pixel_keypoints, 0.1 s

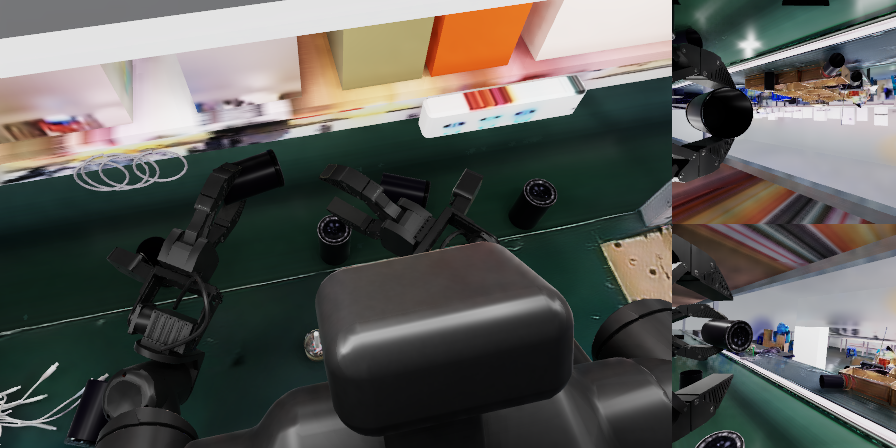R -18 -59 756, -82 -47 32, 10 43 90, 94. L -158 -69 768, 37 -82 45, 1 -48 -88, 61. Camera 881, 0 -47 -88

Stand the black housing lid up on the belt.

R532500512467411510471468502 L364527498398420514403445480
